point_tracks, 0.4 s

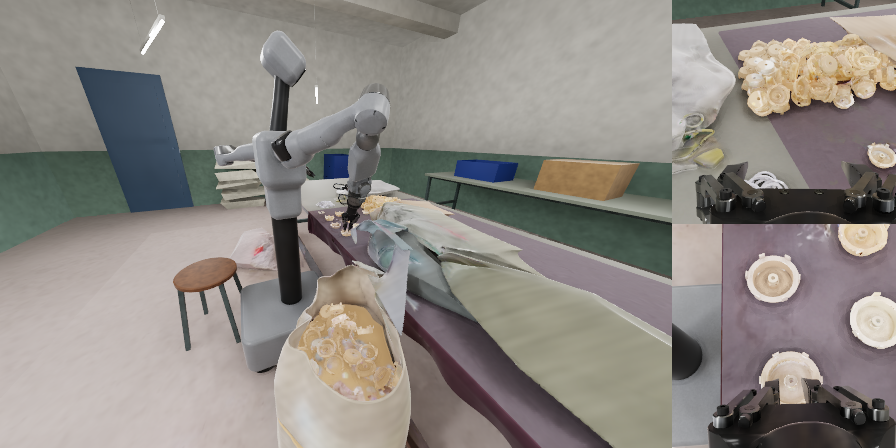R 57 33 1100, -15 73 67, 92 -14 36, 21. L -158 -345 1506, 80 56 19, -1 34 -94, 88. Camera 471, 1 -93 -37
0: (351.3, 212.8, 1.020)
1: (343.3, 230.8, 1.093)
2: (350.2, 229.7, 1.108)
10: (300.2, 166.0, 1.483)
11: (313.2, 177.2, 1.455)
12: (314.9, 175.4, 1.557)

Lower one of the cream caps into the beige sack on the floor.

0: (351.5, 214.5, 1.023)
1: (343.6, 232.3, 1.096)
2: (350.3, 231.2, 1.110)
